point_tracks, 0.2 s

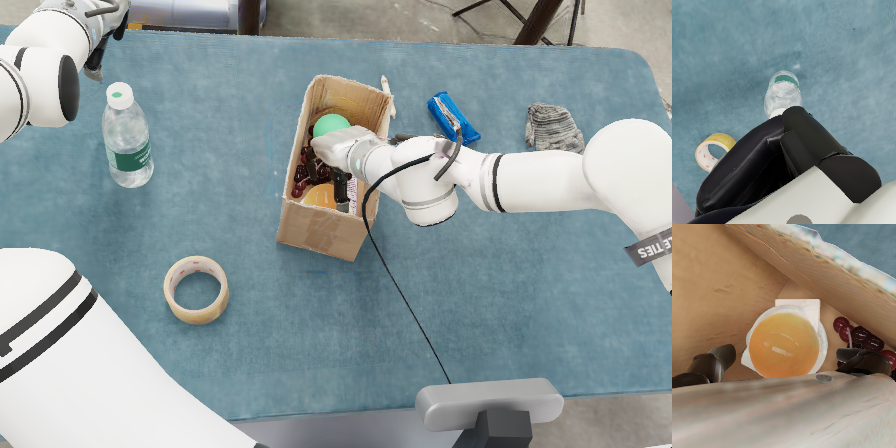R -12 -44 928, -26 72 64, -43 -68 60, 91, tips -7 78 136, -19 155 148, -16 82 75, -38 83 72, -49 78 67. L -277 -206 723, -15 44 89, 24 -85 46, 59, tips 6 82 127, 31 133 149, 25 75 72, 42 70 77, 58 68 66. Camera 880, 15 -44 -89
0: (349.3, 132.3, 0.851)
1: (343.7, 220.1, 0.895)
2: (313.6, 173.2, 0.961)
3: (-0.007, 0.078, 0.136)
4: (-0.019, 0.155, 0.148)
5: (-0.016, 0.082, 0.075)
6: (-0.038, 0.083, 0.072)
7: (-0.049, 0.078, 0.067)
10: (85.2, -26.2, 0.617)
11: (120.1, 31.1, 0.742)
12: (93.1, 78.2, 0.705)
13: (0.006, 0.082, 0.127)
14: (0.031, 0.133, 0.149)
15: (0.025, 0.075, 0.072)
16: (0.042, 0.070, 0.077)
17: (0.058, 0.068, 0.066)

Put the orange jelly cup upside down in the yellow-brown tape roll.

0: (348.4, 136.6, 0.857)
1: (342.1, 222.4, 0.903)
2: (313.8, 177.7, 0.966)
10: (85.4, -26.4, 0.617)
11: (121.2, 29.2, 0.743)
12: (92.1, 80.0, 0.704)
13: (0.006, 0.083, 0.127)
14: (0.031, 0.132, 0.149)
